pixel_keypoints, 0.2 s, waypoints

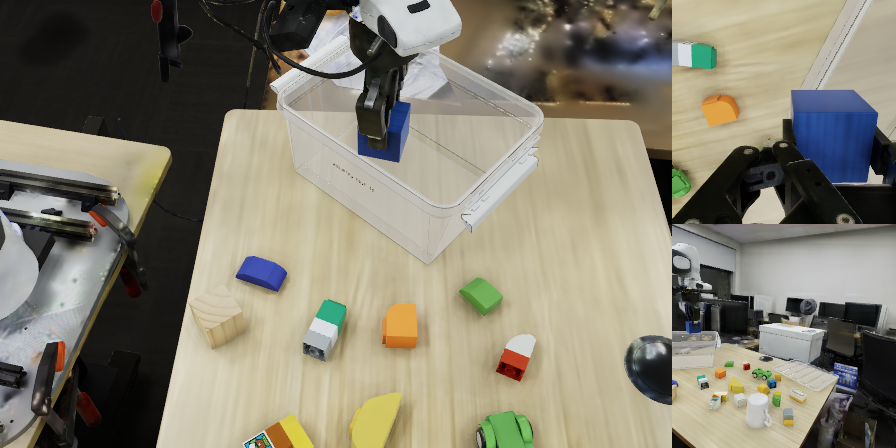R 56 -117 819, 3 60 80, 30 -77 56, 52. Camera 817, 0 -61 -79

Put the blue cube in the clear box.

R624213564604343571615320542
